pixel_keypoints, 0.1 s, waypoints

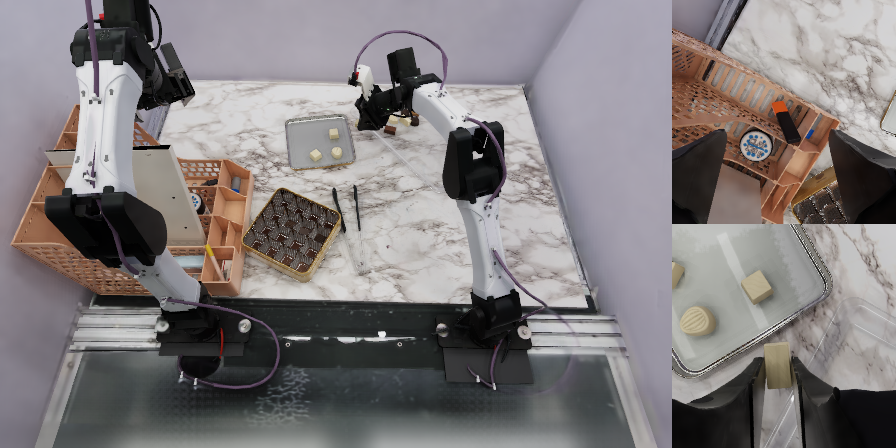R 70 -282 1028, -70 2 71, 37 -84 39, 20. L -354 -238 750, -33 -12 94, 87 -44 25, 86. Camera 839, 0 -48 -88

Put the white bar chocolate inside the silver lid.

R514338488483347498487341490 L316305499351308500297339499
